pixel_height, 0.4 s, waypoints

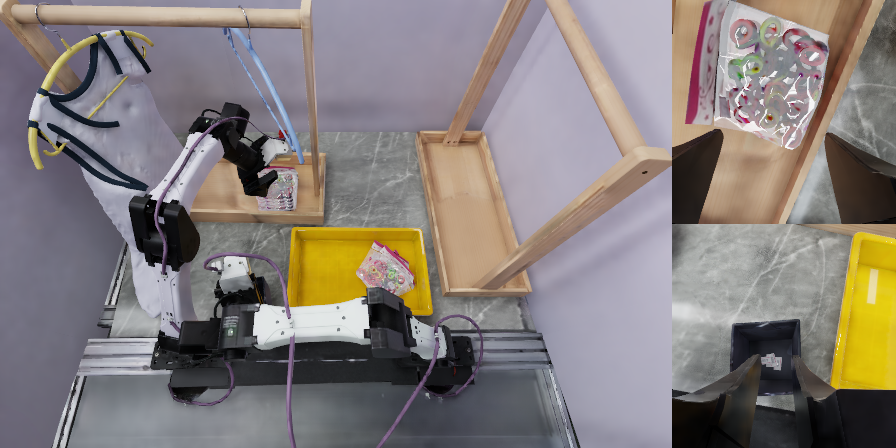R -191 763 236, -15 51 85, 98 -4 20, 27. L -200 795 567, 47 86 17, 28 4 -96, 85. Camera 936, 1 88 47, 100 -1 0

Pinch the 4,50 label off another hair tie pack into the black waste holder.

R317273227502485504499 L292214168476535452501
